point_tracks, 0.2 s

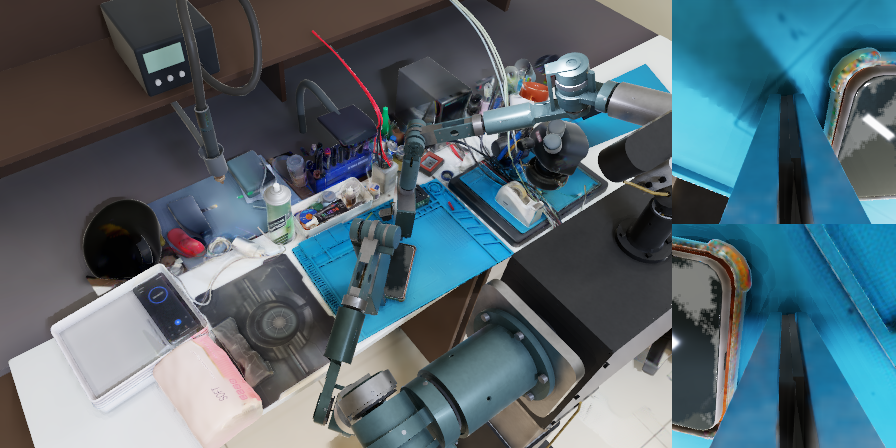R 162 29 1427, -4 71 71, 9 -70 71, 0. L 104 181 1302, 22 60 77, 25 -80 55, 0. Camera 1146, 0 -63 -78
0: (404.5, 201.3, 1.342)
1: (398.4, 238.0, 1.420)
2: (398.4, 232.5, 1.434)
10: (371.6, 273.5, 1.210)
11: (380.9, 296.8, 1.308)
12: (379.1, 304.1, 1.297)

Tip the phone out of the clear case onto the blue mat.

0: (404.3, 200.8, 1.339)
1: (398.5, 237.7, 1.416)
2: (398.5, 232.2, 1.430)
10: (372.5, 272.1, 1.207)
11: (381.1, 295.4, 1.306)
12: (379.3, 302.8, 1.295)
